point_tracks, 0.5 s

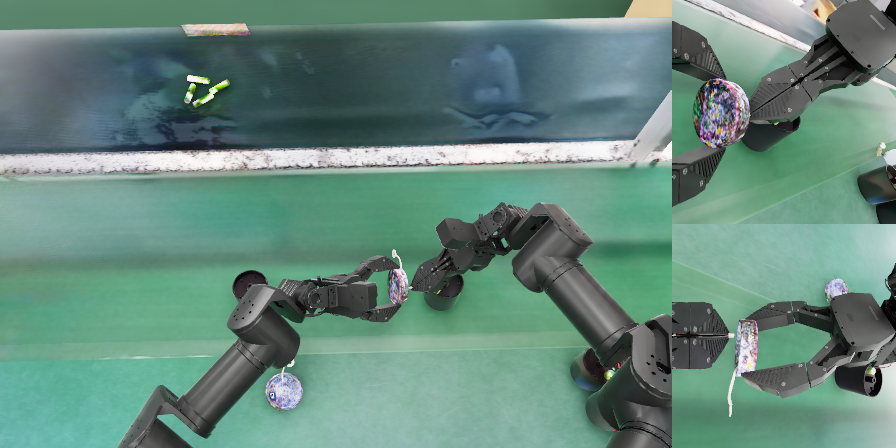R 172 127 1202, -56 56 62, -26 -82 51, 1. L 123 130 1220, 73 -6 68, 4 100 5, 74. Camera 1210, 0 -48 -88
0: (459.3, 255.3, 1.128)
1: (421.0, 290.3, 1.197)
2: (417.6, 281.4, 1.207)
10: (354.2, 294.1, 1.138)
11: (395.8, 308.4, 1.222)
12: (394.4, 263.6, 1.217)

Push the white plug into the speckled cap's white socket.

0: (459.4, 255.4, 1.128)
1: (421.0, 290.2, 1.197)
2: (417.7, 281.7, 1.207)
10: (356.6, 292.9, 1.140)
11: (397.9, 303.4, 1.223)
12: (396.6, 265.7, 1.219)
